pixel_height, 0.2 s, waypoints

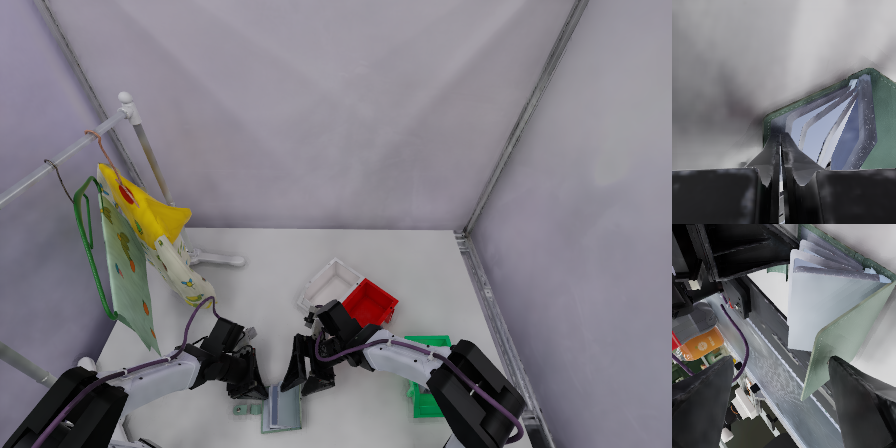R -72 802 227, -77 62 -16, 61 79 8, 66. L -158 877 233, 54 84 9, 82 -54 16, 0. Camera 893, 2 73 68, 100 -3 0

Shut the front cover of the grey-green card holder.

R297386090502500499499 L263393013500499503500
